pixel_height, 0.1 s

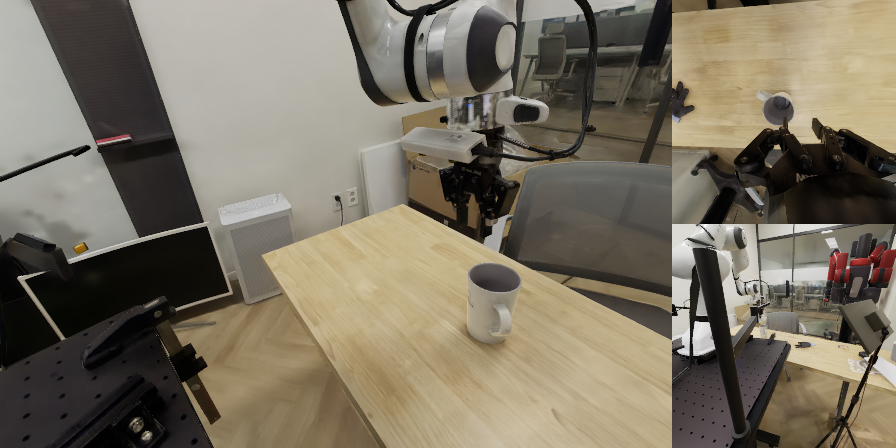R 205 295 493, 3 100 -6, -45 7 89, 44. Camera 502, -5 47 88, 99 11 0

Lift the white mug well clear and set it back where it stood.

R476249162500500500499
